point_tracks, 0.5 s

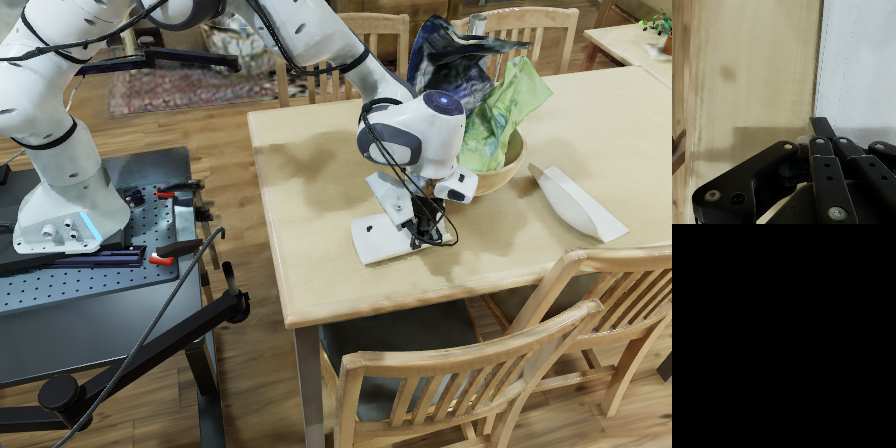R 168 41 1086, -2 69 72, -36 -68 64, 1. Camera 835, 0 -71 -71
0: (424.3, 202.1, 0.999)
1: (418.3, 247.1, 1.079)
2: (413.7, 240.0, 1.093)

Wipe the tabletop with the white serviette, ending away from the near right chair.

0: (395.4, 182.9, 1.043)
1: (392.8, 228.1, 1.121)
2: (388.9, 222.0, 1.135)
